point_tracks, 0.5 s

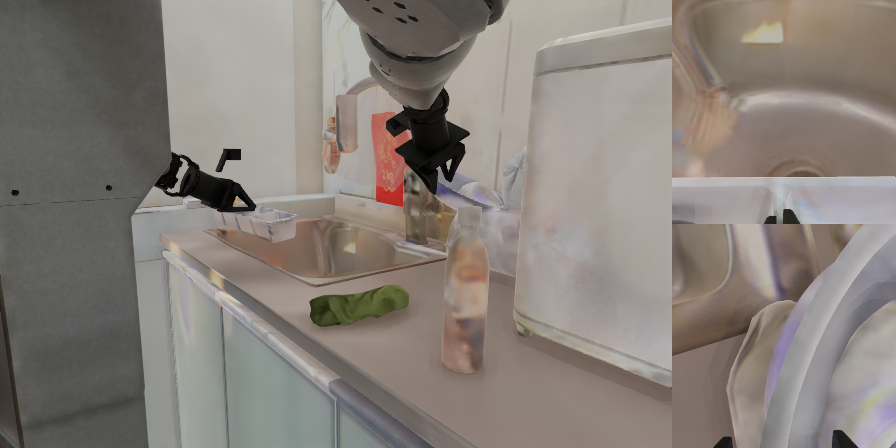R 181 -74 817, 30 68 67, 83 -53 18, 35. L -193 -38 1054, 72 34 61, 60 14 -79, 3. Camera 1002, 0 -98 -18
0: (428.4, 125.3, 0.737)
1: (427.2, 190.1, 0.812)
2: (452.1, 173.7, 0.822)
10: (202.6, 186.4, 0.981)
11: (252.5, 207.6, 1.045)
12: (247.9, 206.5, 1.063)

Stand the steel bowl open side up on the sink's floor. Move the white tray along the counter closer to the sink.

0: (430.0, 130.9, 0.745)
1: (437.1, 189.3, 0.823)
2: (446.0, 183.4, 0.826)
10: (176.3, 194.3, 0.944)
11: (227.5, 220.9, 1.005)
12: (223.9, 219.6, 1.021)
